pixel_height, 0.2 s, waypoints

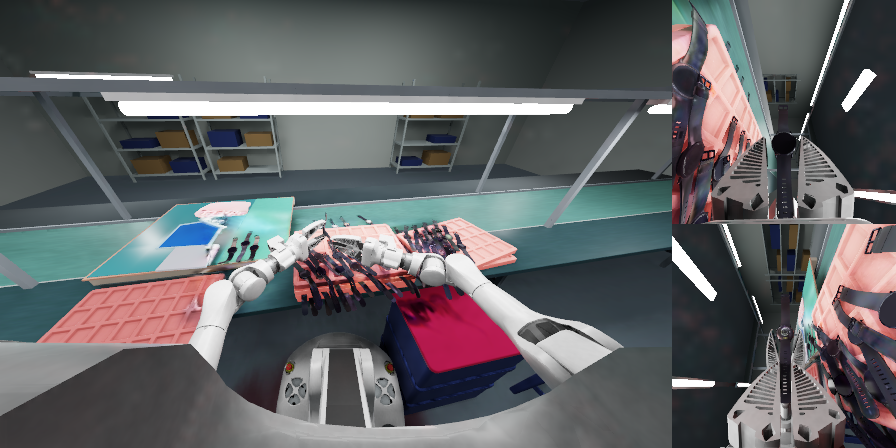R -2 434 547, -92 0 40, 0 100 0, 16. L -53 436 624, 60 0 80, 0 -100 0, 59. Base. Camera 669, 0 55 84, 100 -1 0

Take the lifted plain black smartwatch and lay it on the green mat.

R335241235500500500486 L322229233500500500471 B500500500
